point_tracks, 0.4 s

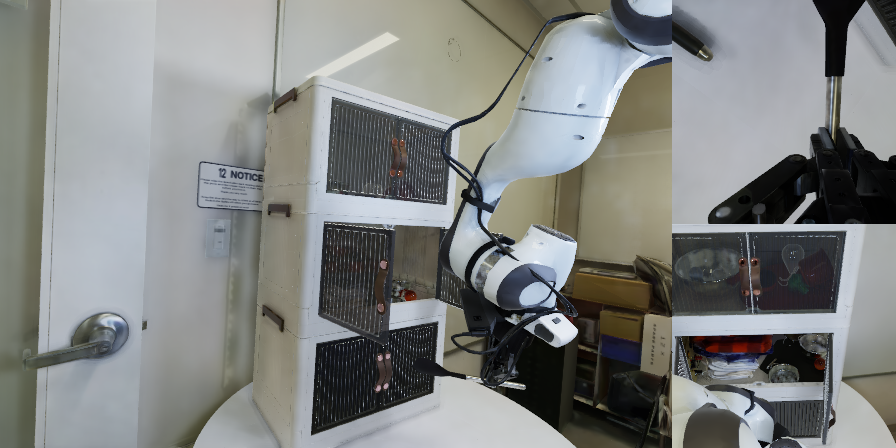R 327 326 683, -13 92 36, 22 -33 92, 9. Camera 536, 6 -100 -3
0: (510.2, 333.4, 0.639)
1: (493.0, 384.4, 0.670)
2: (490.0, 373.9, 0.696)

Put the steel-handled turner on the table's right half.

0: (514.6, 359.7, 0.651)
1: (502.2, 406.0, 0.689)
2: (499.4, 397.8, 0.708)
